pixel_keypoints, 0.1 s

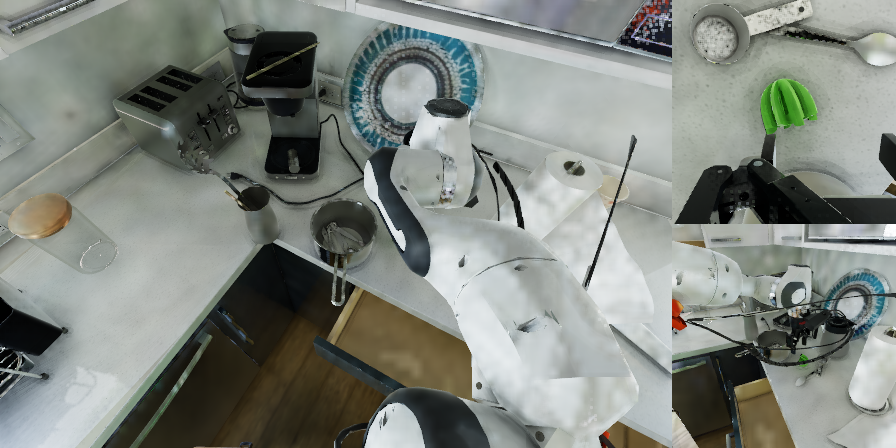R 182 2 783, 2 56 83, -1 83 -56, 77. Camera 763, 0 -56 -83

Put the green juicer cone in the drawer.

R582447528570471521574514528
